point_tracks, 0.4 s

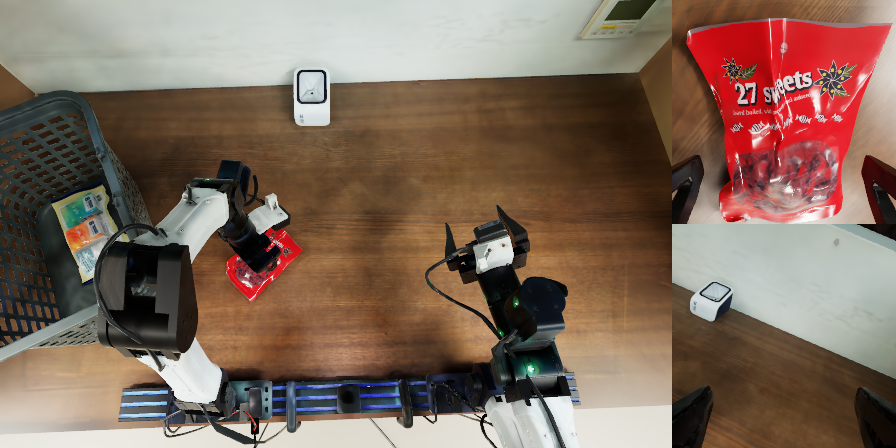R 231 -4 691, -19 -86 48, 91 -33 -24, 79. L -168 62 891, 17 44 88, 68 59 -43, 95. Camera 895, -1 -35 -94
0: (500.9, 288.2, 0.634)
1: (445.1, 231.0, 0.703)
2: (503.7, 211.3, 0.679)
10: (237.1, 228.7, 0.785)
11: (274.6, 269.8, 0.866)
12: (242.4, 236.6, 0.915)

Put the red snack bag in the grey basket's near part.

0: (500.8, 288.2, 0.634)
1: (444.9, 231.0, 0.703)
2: (503.9, 211.2, 0.679)
10: (239.7, 233.0, 0.798)
11: (277.0, 272.8, 0.879)
12: (244.1, 240.7, 0.928)
